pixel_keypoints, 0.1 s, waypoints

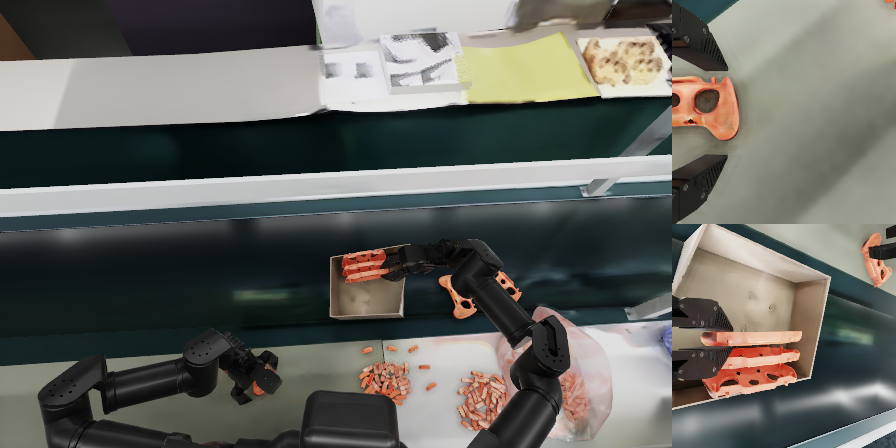R 156 149 1288, -58 35 73, -14 -93 34, 18. L -214 459 1192, 13 55 82, -61 70 -38, 98. Camera 1287, 1 -46 -89

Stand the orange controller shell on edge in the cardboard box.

R576554504550575506548566501 L414722503413763503440712503
